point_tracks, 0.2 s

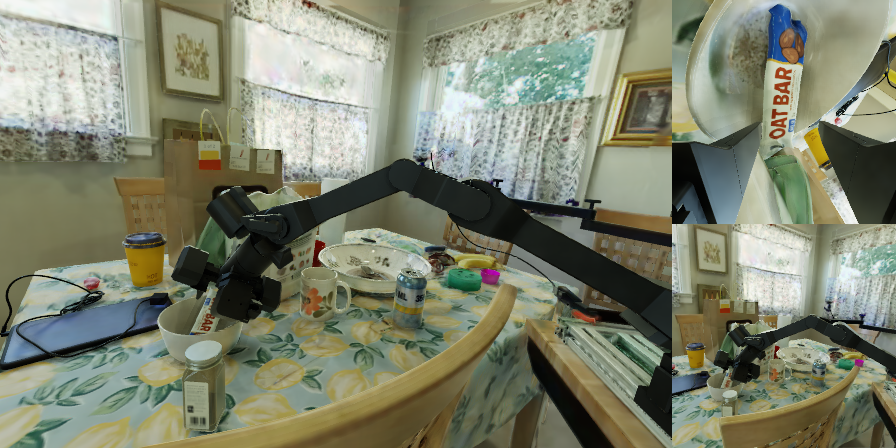R -228 141 572, -63 59 51, -77 -43 -46, 53. Camera 356, 7 -97 -21
0: (245.5, 265.8, 0.511)
1: (232.9, 304.6, 0.589)
2: (196.0, 292.3, 0.555)

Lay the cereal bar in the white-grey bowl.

0: (245.4, 265.7, 0.511)
1: (233.3, 304.7, 0.589)
2: (195.5, 292.2, 0.555)
